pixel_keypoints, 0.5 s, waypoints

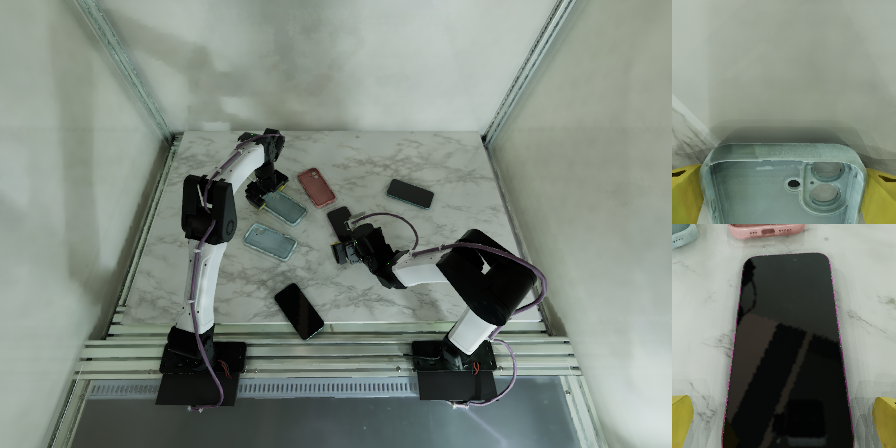R 50 46 926, -32 -28 90, 91 -34 22, 93. L -214 -87 1017, -9 46 88, 60 -68 41, 75. Camera 851, 1 -50 -87

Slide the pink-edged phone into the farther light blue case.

R533553530498538525534516524 L431432510444453506426477510
